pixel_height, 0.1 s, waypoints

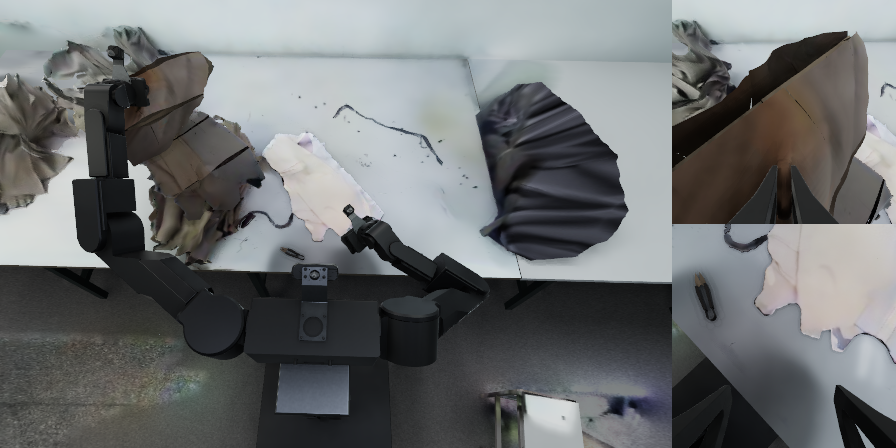R 54 1014 540, -40 81 44, 73 -1 68, 69. L -525 661 804, 5 55 84, 100 -1 -5, 9. Camera 1194, 0 87 50, 100 0 0

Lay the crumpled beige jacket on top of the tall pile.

R301247116494459494484 L160115439487502502491
